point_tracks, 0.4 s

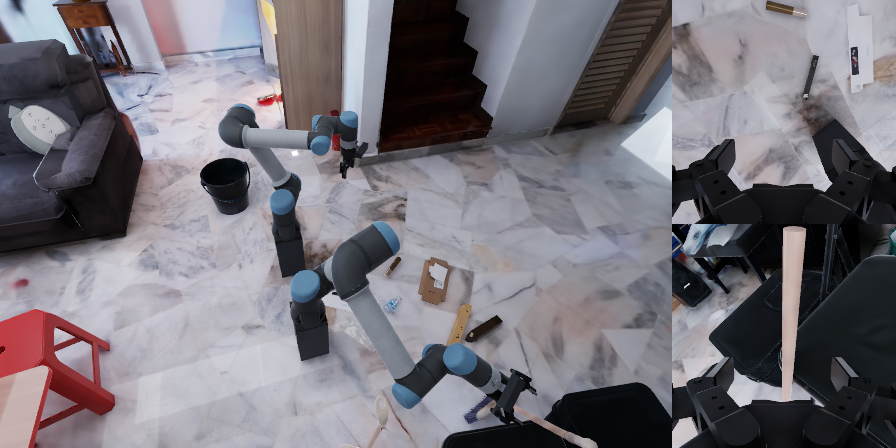R 549 528 992, 78 59 22, -56 81 -20, 85. L 57 -252 1656, 0 68 74, -41 67 -62, 85. Camera 1653, 0 -69 -73
0: (498.5, 386.9, 0.965)
1: (534.4, 390.6, 1.003)
2: (518.2, 423.8, 0.982)
10: (348.6, 150.9, 1.567)
11: (343.6, 178.1, 1.623)
12: (352.1, 165.5, 1.688)

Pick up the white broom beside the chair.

0: (522.2, 396.3, 0.983)
1: (555.8, 409.7, 1.013)
2: (531.6, 435.7, 1.002)
10: (348.6, 151.0, 1.567)
11: (343.6, 178.1, 1.623)
12: (352.1, 165.5, 1.688)
